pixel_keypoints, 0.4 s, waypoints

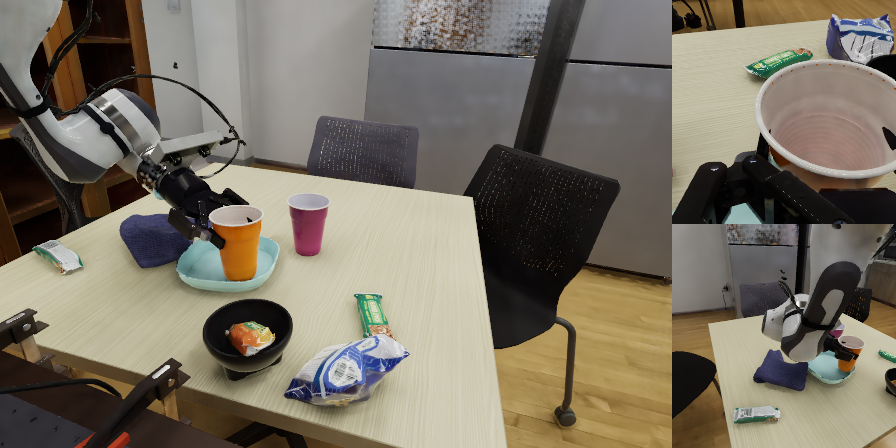R -170 21 680, 78 59 -22, -48 33 -81, 80. Camera 421, 5 -90 -43

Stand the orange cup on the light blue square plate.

R360476517424519522384553519
